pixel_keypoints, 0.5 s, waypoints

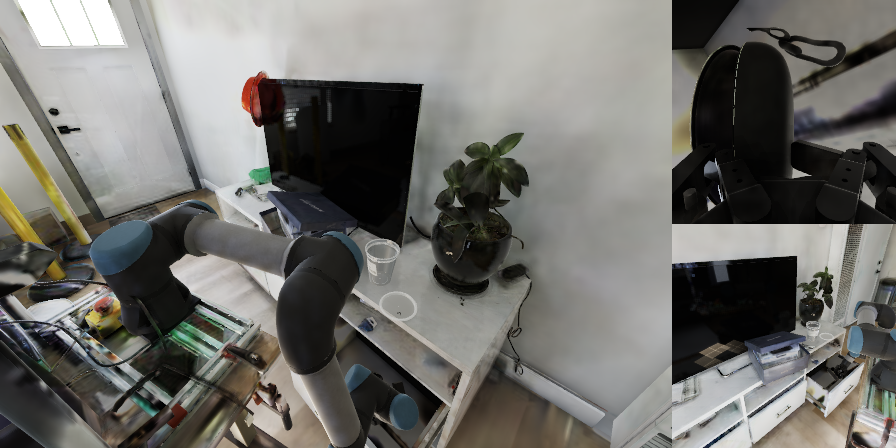R 103 604 931, -25 44 86, 19 89 -41, 4. Camera 1200, -5 -85 -52

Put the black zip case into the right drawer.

R543770498527744510532782489
